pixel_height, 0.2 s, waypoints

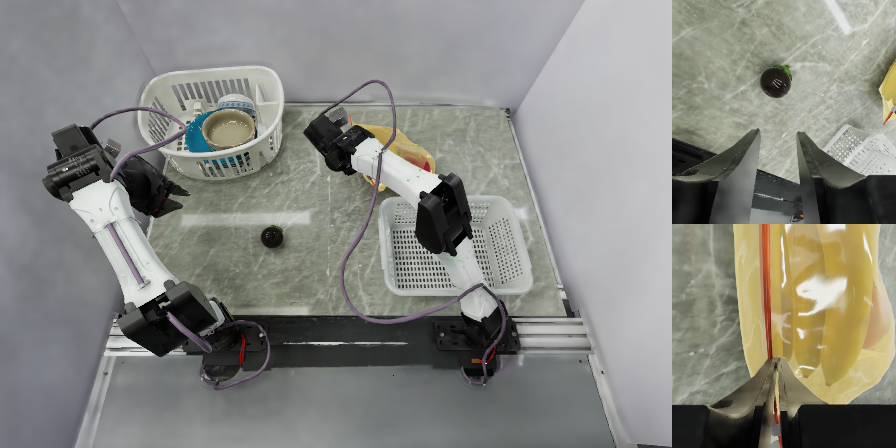R 80 795 612, 30 67 68, 83 -54 17, 3. L -324 645 402, 12 84 53, 58 -50 65, 28. Camera 923, 1 88 47, 100 -1 0

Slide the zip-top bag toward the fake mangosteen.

R349170134498487504497 L178197278500500500501
